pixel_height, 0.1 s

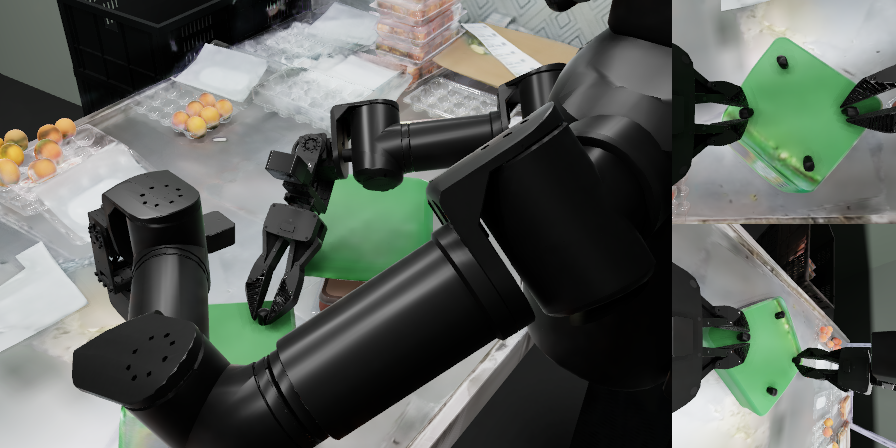R -106 781 808, -33 59 -74, -91 1 41, 19. L -239 776 686, -1 100 -3, 65 -2 -76, 19. Camera 878, 0 61 80, 100 0 0

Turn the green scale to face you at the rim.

R260313099500501501519 L152374105501499502519
